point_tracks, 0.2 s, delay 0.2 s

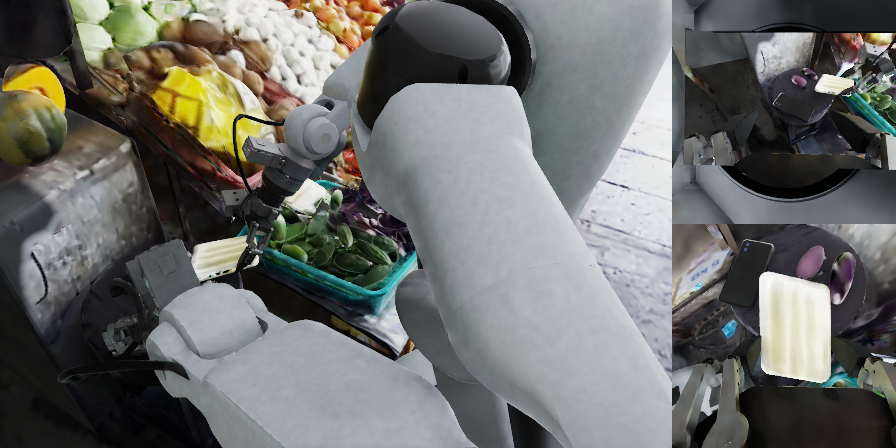R -199 62 1024, -53 75 39, -34 -61 71, 83. L -239 113 705, -46 4 89, 82 -37 44, 98. Camera 687, 0 -75 -66
0: (262.7, 208.5, 0.978)
1: (238.4, 273.9, 0.988)
2: (227.6, 239.1, 1.061)
10: (173.2, 319.7, 0.599)
11: (198.0, 289.9, 0.731)
12: (111.8, 328.7, 0.679)

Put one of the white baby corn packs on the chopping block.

0: (252.9, 223.9, 0.994)
1: (228.8, 285.9, 1.008)
2: (219.2, 255.3, 1.072)
10: (173.2, 319.6, 0.599)
11: (198.1, 289.8, 0.731)
12: (111.8, 328.8, 0.679)
